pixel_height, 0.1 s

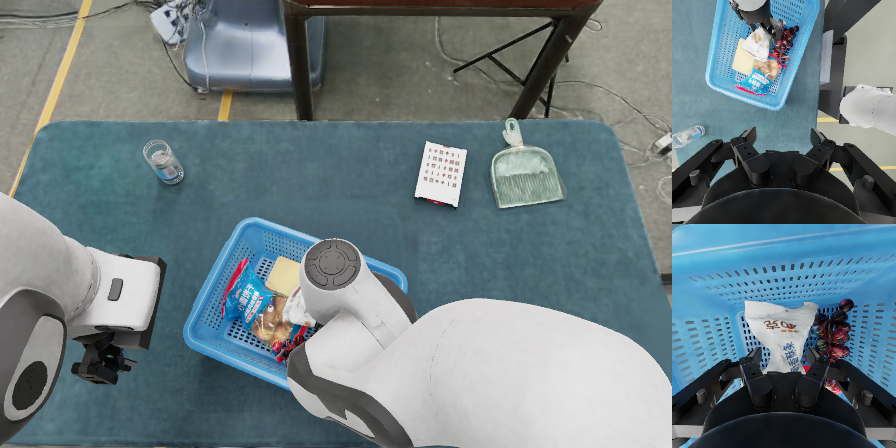R -11 820 162, -1 100 0, -45 -1 -89, 70. L -268 571 101, -2 100 -2, -4 -2 -100, 85. Camera 862, 0 92 40, 100 1 0

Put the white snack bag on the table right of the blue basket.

R333318040500500500499
